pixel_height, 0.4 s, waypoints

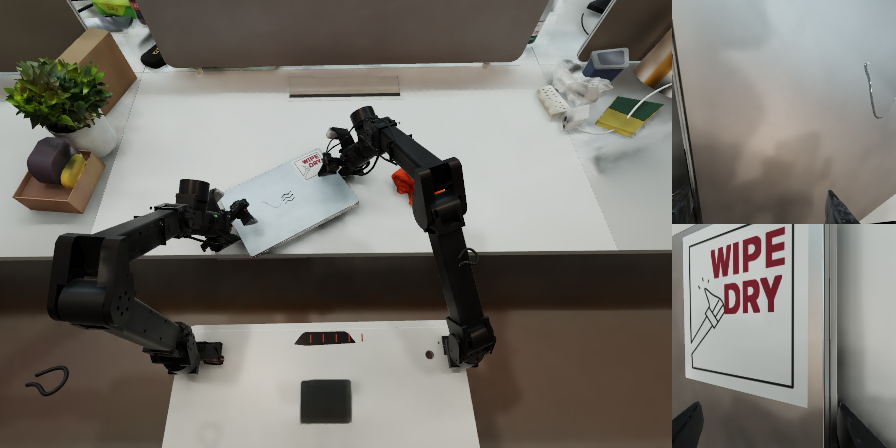R -18 840 609, -64 77 5, 73 57 38, 64. L -233 833 429, 47 82 32, 71 -56 42, 63. Camera 871, 0 88 47, 100 0 0

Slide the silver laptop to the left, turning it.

R317178053501478517498 L256229068514483490498
